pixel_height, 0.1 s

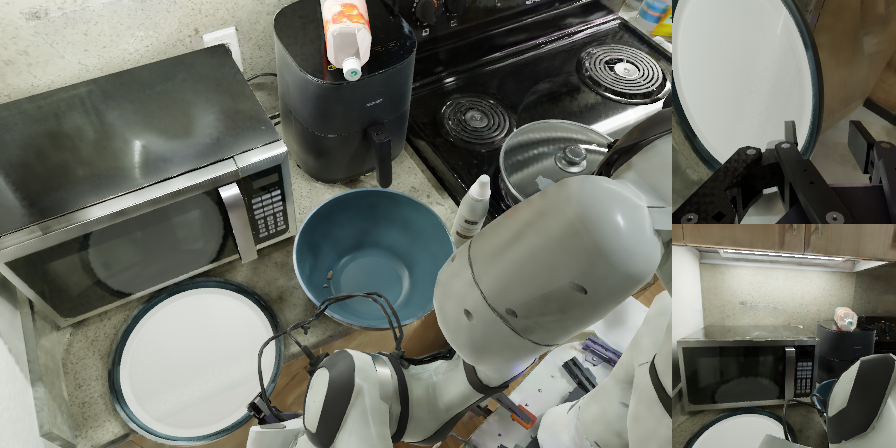R -114 846 210, -46 79 41, 58 62 -53, 44. Camera 912, 0 82 57, 100 0 0

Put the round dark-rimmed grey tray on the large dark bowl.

R265419062500500500500
